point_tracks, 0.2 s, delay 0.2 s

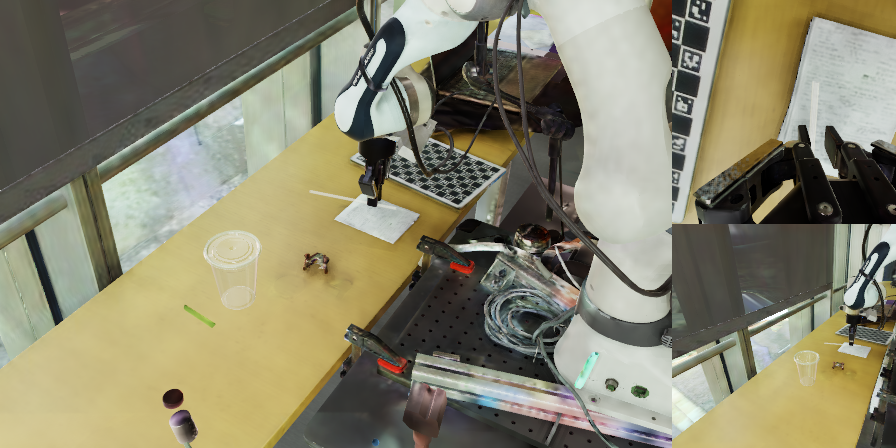R 82 -55 1535, 1 78 62, -37 58 -73, 22. Camera 936, 0 -78 -62
0: (376.4, 149.4, 1.461)
1: (378.1, 192.5, 1.550)
2: (371.6, 203.4, 1.520)

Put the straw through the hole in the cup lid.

0: (376.1, 153.2, 1.468)
1: (377.8, 195.9, 1.557)
2: (371.4, 206.7, 1.527)
